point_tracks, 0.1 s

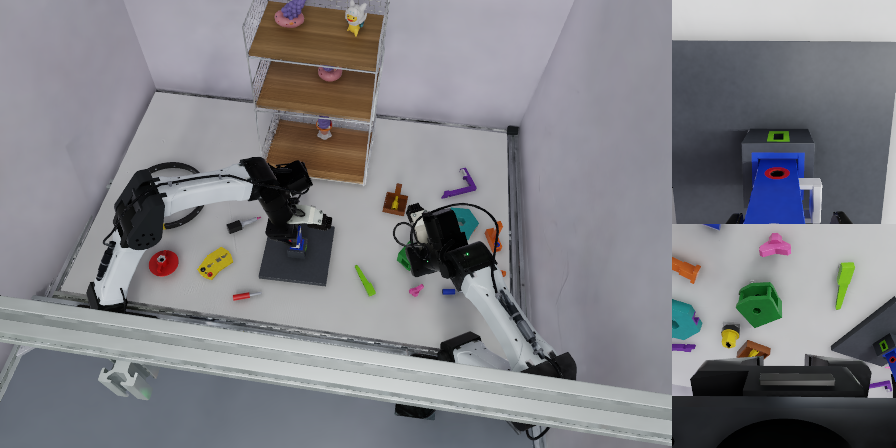R 180 64 1178, -22 -2 98, -94 29 -20, 37. L -103 29 1295, 24 55 80, -13 84 -53, 39. Camera 1202, 1 -54 -84
0: (439.3, 256.9, 1.061)
1: (428.8, 248.9, 1.184)
2: (405.7, 256.6, 1.173)
10: (277.3, 207.8, 1.198)
11: (291.3, 246.5, 1.279)
12: (295.6, 225.8, 1.310)

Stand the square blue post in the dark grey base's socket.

0: (424.0, 255.9, 1.083)
1: (415.4, 254.0, 1.207)
2: (392.6, 261.3, 1.194)
10: (270.9, 197.8, 1.166)
11: (285.5, 239.3, 1.244)
12: (290.3, 218.3, 1.277)
